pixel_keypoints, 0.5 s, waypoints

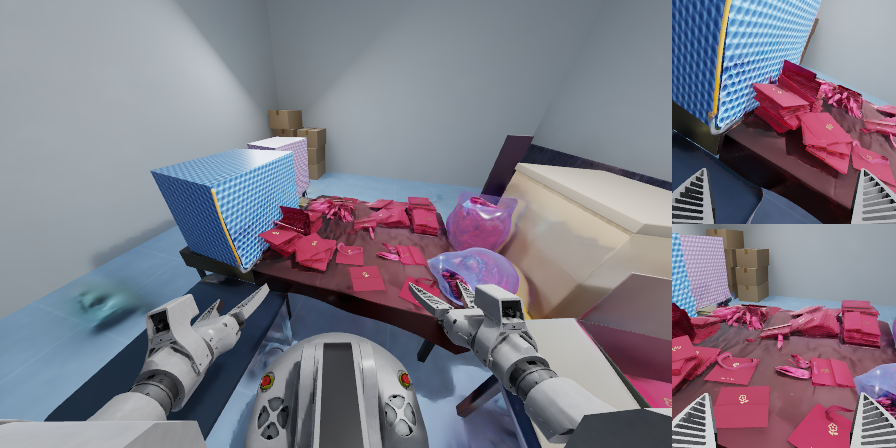R 264 167 502, -4 -21 98, 100 -2 4, 119. L -244 189 490, -1 -16 99, 94 -33 -4, 119. Base. Camera 661, 2 -85 -53

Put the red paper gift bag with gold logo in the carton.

R631640500 L378656500431596500384619500 B524504516
